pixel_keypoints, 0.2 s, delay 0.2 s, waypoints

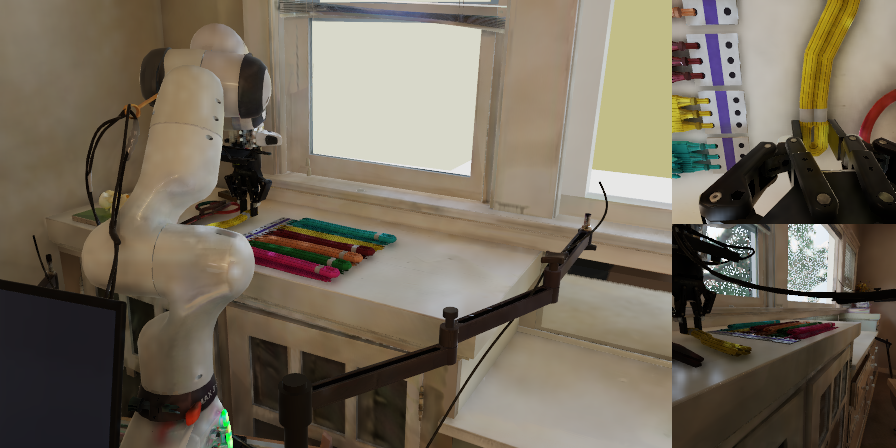R -223 -35 1646, 0 95 30, -85 -16 49, 30. Camera 513, 1 -95 -32

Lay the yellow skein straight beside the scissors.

R416414510427484509408478513
